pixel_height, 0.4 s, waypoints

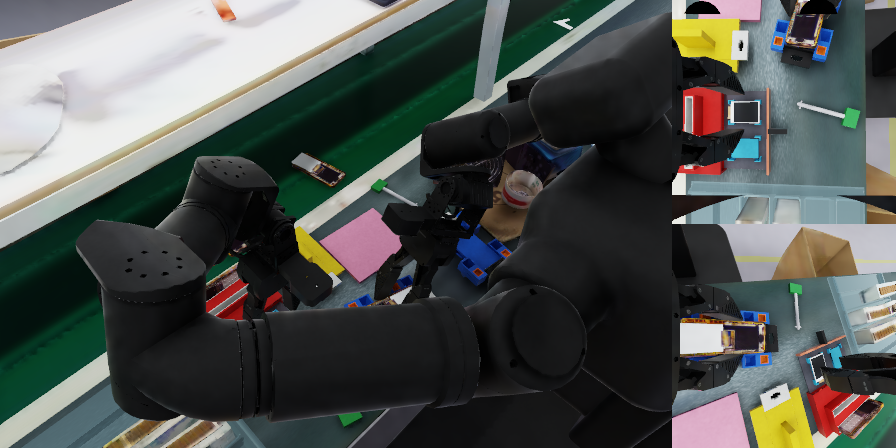R 99 815 489, -39 85 -34, -46 14 88, 52. L -102 797 460, -1 100 1, -74 0 -68, 53. Camera 862, 0 77 64, 100 0 0

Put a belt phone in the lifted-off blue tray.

R389305043504501508487 L276315066500500500501
